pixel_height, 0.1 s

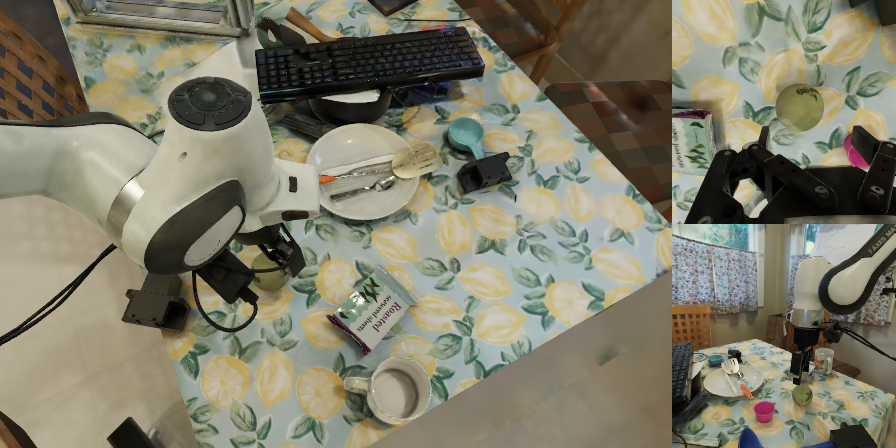R -107 621 262, -1 100 1, -76 -1 65, 83. Camera 717, 0 89 45, 100 0 0

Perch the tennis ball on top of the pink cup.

R270261065500500500500
